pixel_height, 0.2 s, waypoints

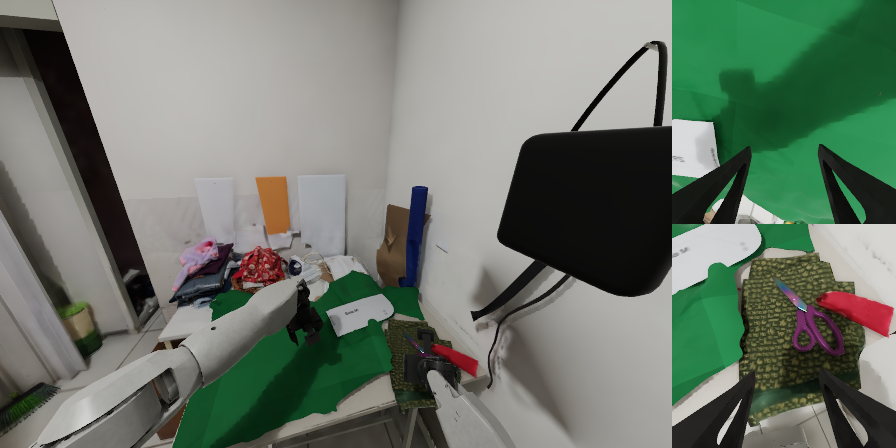R 259 637 462, 13 74 66, 98 0 -20, 69. L -105 635 572, 8 100 3, -89 9 -45, 70. Base. Camera 727, 0 34 94, 100 0 0

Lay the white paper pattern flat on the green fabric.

R420368090500501500501 L307337091500499499499 B510502494
